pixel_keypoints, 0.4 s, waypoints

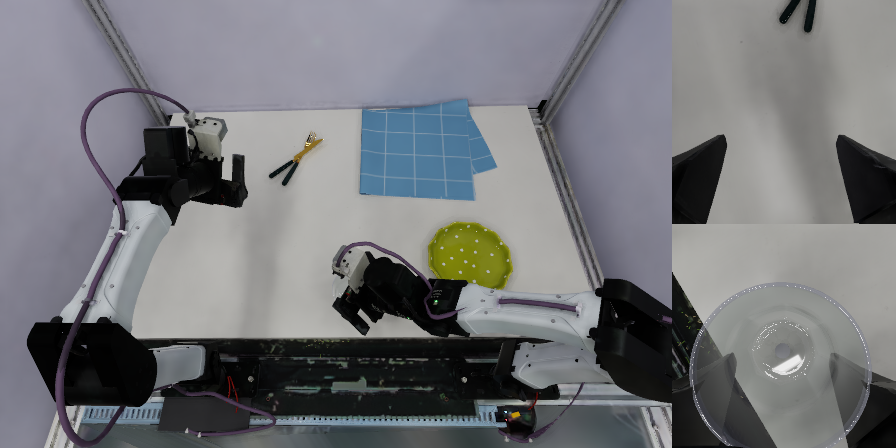R 38 158 811, -64 -1 77, 51 -75 42, 79. L -239 -78 809, 21 -28 94, 97 20 -16, 89. Camera 860, -3 -50 -87

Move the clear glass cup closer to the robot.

R559632525508642529529592521 L356464500
